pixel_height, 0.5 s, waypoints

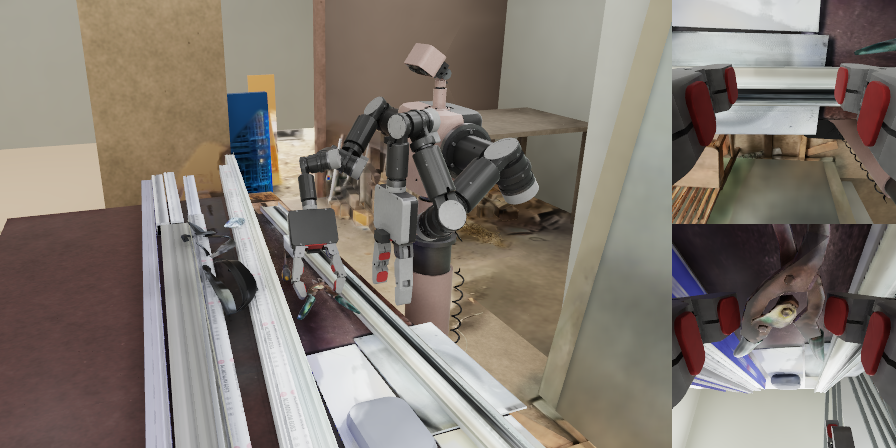R -44 813 1618, 14 79 -60, 98 -1 21, 74. L 139 684 1385, -1 100 0, -36 0 93, 106. Camera 866, 0 34 94, 100 0 0

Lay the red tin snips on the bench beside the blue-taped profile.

R321305018500500500499
